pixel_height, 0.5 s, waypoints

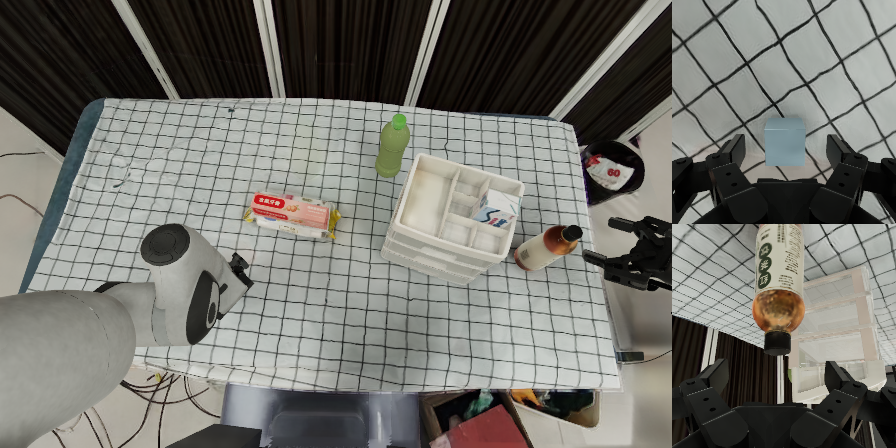R 496 638 223, -56 59 58, -72 0 -69, 85. L -242 822 164, 0 100 0, -64 0 -77, 72. Camera 861, 0 93 37, 100 0 0

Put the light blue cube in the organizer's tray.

R600238223500500500501 L230290023500500500460
